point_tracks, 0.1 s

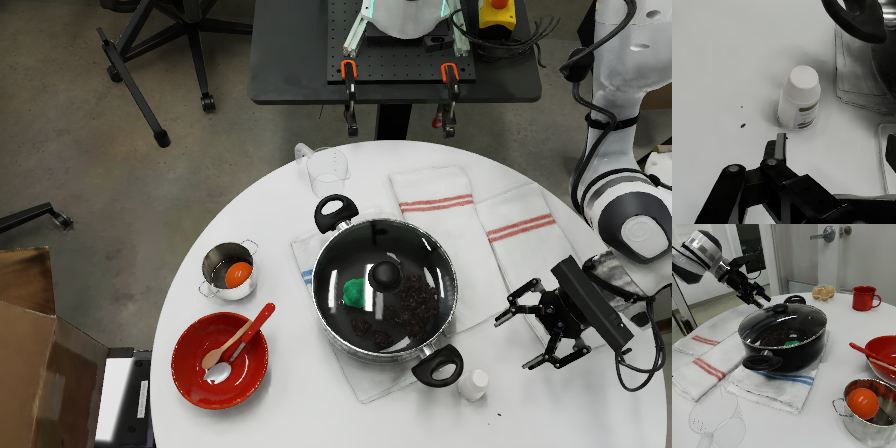R 288 199 870, -68 60 42, -48 -80 37, 70. Camera 947, 0 -45 -89
0: (574.8, 305.7, 0.819)
1: (528.1, 369.5, 0.853)
2: (495.1, 321.0, 0.886)

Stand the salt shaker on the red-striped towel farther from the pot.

0: (570.4, 317.3, 0.816)
1: (526.5, 383.1, 0.847)
2: (491.7, 335.3, 0.881)
